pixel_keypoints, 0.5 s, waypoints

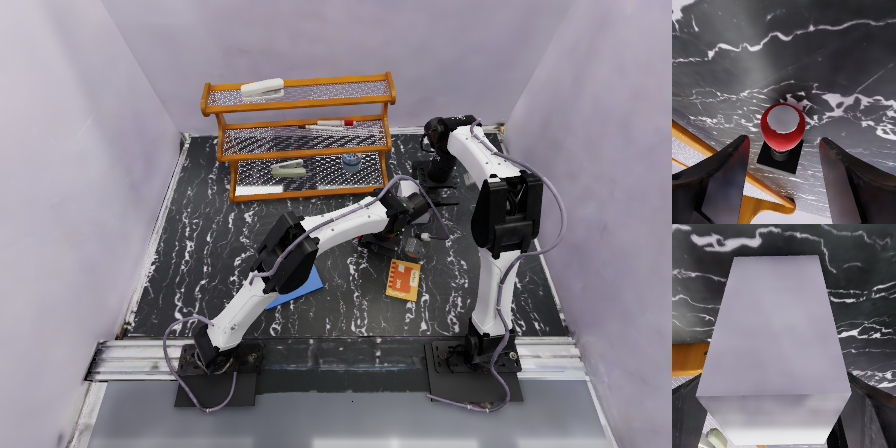R 231 -81 929, 1 51 86, 2 86 -51, 91. L 85 27 927, -2 23 97, -32 92 -22, 54. Camera 853, -2 -51 -86

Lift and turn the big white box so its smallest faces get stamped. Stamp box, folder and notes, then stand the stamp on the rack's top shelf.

R592418501579437501585485500 L534502525525531523532499521
